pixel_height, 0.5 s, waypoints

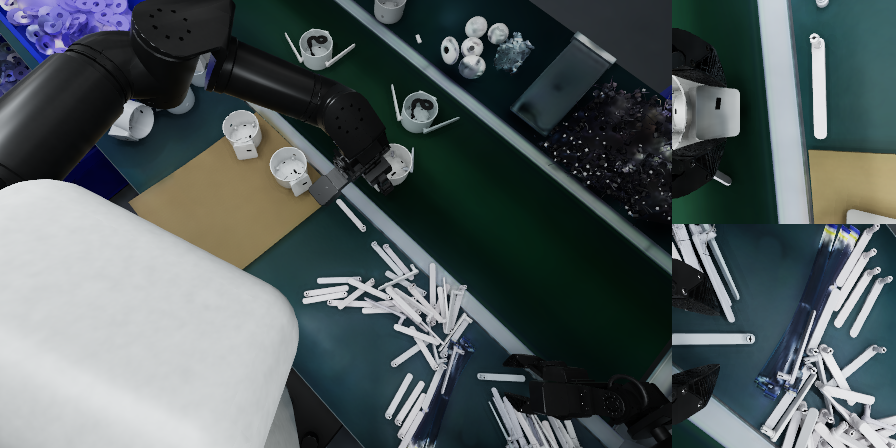R 358 848 -105, -34 94 2, 5 0 100, 50. L 96 851 345, 20 97 14, -61 1 79, 51. Camera 896, 0 96 26, 100 0 0

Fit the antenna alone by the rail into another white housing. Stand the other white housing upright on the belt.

R508380048500500500501 L376184020501502501482
